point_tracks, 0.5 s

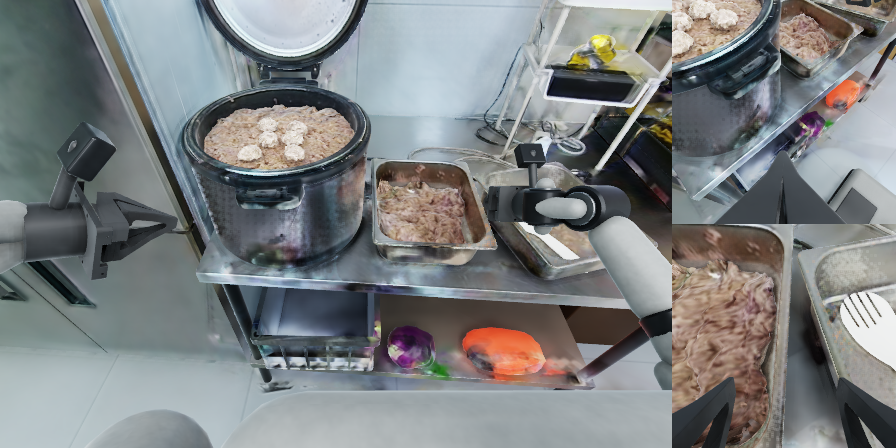R 350 -45 697, 0 -10 99, 100 0 0, 64. L -212 -1 416, 64 -7 77, 68 53 -51, 0. Base. Camera 635, 0 -70 -71
0: (536.7, 204.9, 0.578)
1: (482.6, 202.4, 0.697)
2: (522.6, 202.4, 0.697)
10: (41.2, 231.2, 0.324)
11: (170.7, 227.5, 0.411)
12: (164.1, 219.0, 0.421)
base: (0.000, 0.000, 0.000)

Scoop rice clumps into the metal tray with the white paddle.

0: (537.0, 204.8, 0.578)
1: (482.9, 202.3, 0.697)
2: (522.6, 202.3, 0.697)
10: (41.2, 231.3, 0.324)
11: (170.7, 227.5, 0.411)
12: (164.1, 219.1, 0.421)
base: (0.019, 0.016, -0.008)
